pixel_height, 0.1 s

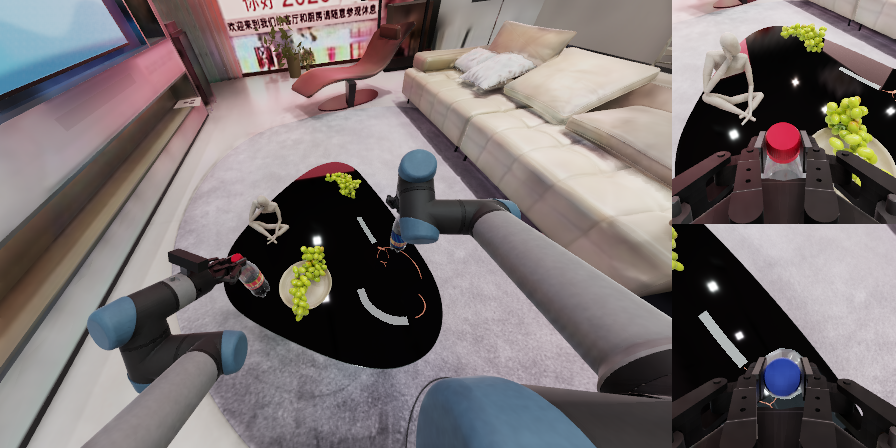R 195 539 500, 15 91 39, 93 0 -36, 29. L -335 530 325, 29 57 77, 93 0 -36, 28. Camera 781, -6 76 65, 100 8 0

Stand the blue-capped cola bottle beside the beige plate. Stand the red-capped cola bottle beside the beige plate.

R406211242500500500471 L236262249500500500472
